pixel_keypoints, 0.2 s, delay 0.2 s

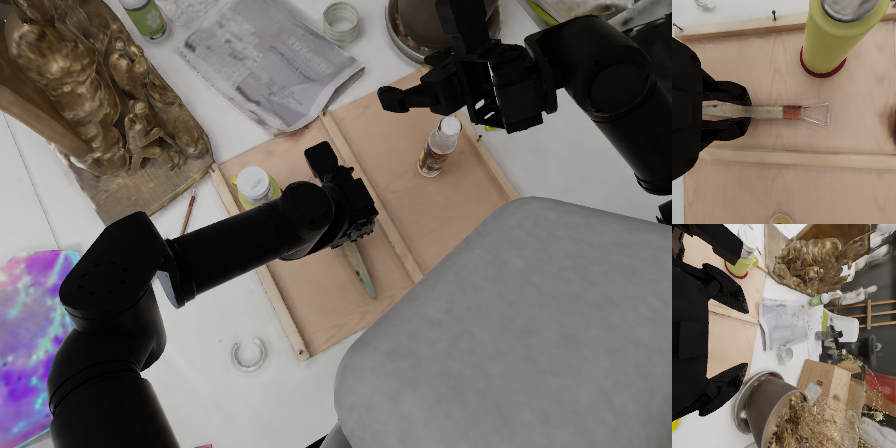R 110 -253 734, -43 -37 82, 80 -58 15, 92. L 21 31 892, 0 25 97, 90 -42 11, 19. Camera 898, 0 -26 -97

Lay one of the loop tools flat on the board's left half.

R609289500537305499591252501 L511501513514520510505526512
